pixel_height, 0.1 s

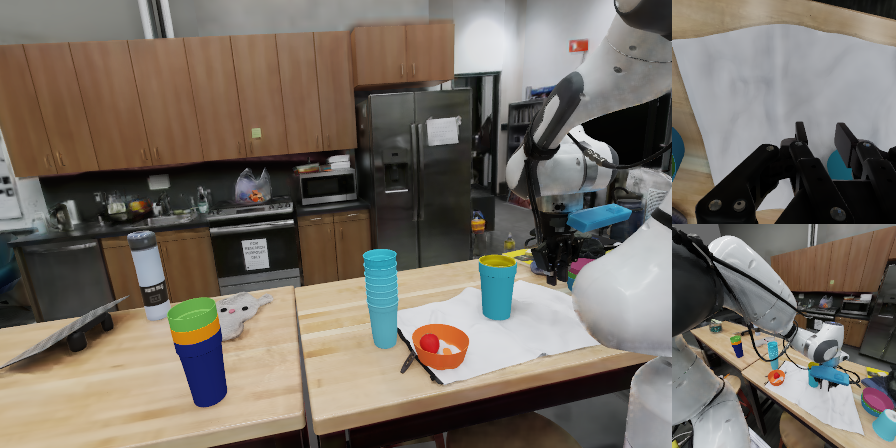R 485 364 747, 4 100 -2, -94 4 -35, 32. Camera 491, -2 24 97, 100 9 0

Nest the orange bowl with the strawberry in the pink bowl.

R546281131501499506499
